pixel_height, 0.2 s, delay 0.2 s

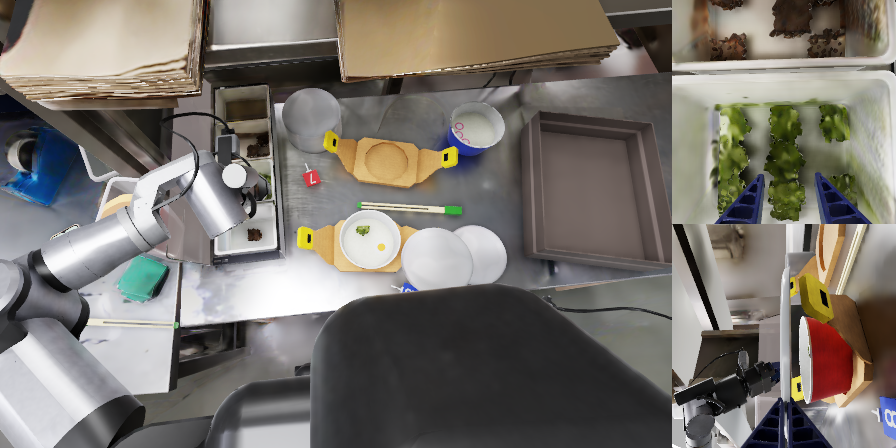R 257 666 68, -57 5 82, 3 100 -4, 4. L -204 703 308, -5 89 46, 99 0 12, 34. Camera 819, 0 95 30, 100 0 0

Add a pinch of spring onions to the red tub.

R464292153500500500496 L252193081499499500499
